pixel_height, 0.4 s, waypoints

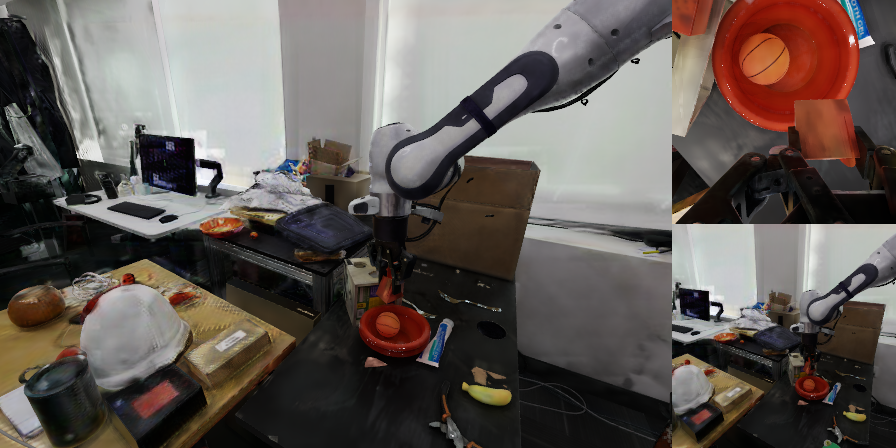R 126 370 568, 6 99 -10, 52 -12 -84, 41. Camera 564, 0 36 93, 100 -1 0

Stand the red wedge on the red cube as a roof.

R394249241497531499460
